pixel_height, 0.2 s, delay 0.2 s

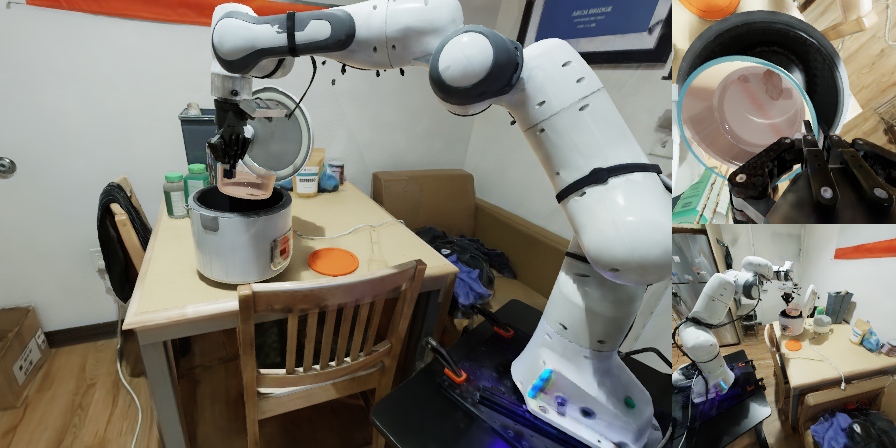R -242 233 773, -8 100 -5, -36 -8 -93, 6. Camera 521, 3 41 91, 100 -6 0

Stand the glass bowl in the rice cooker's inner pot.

R231203210499500495494
